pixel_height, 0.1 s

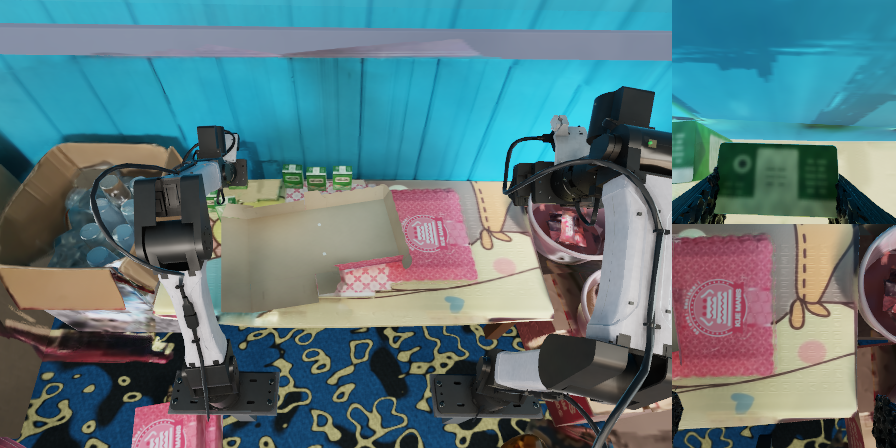R 363 536 421, 2 88 47, 100 0 -3, 94. L -259 787 678, -2 75 66, 100 1 2, 49. Camera 854, 1 83 55, 100 -1 0

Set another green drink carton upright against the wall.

R539193318500500500501 L236169069505502499494
